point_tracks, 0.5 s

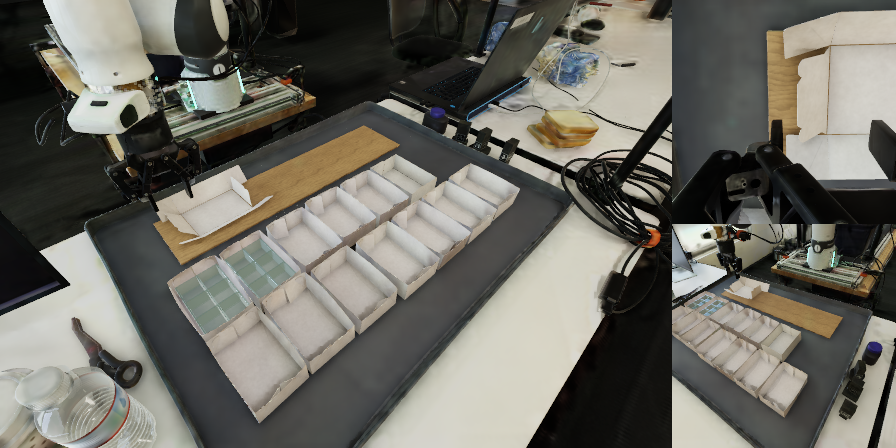R -299 -45 592, -2 73 69, 75 -44 49, 60. Camera 469, 1 -70 -72
0: (147.1, 139.4, 0.510)
1: (149.1, 208.3, 0.572)
2: (193.0, 190.6, 0.612)

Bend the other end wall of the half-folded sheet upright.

0: (144.1, 143.4, 0.507)
1: (147.6, 211.4, 0.572)
2: (191.2, 192.3, 0.611)
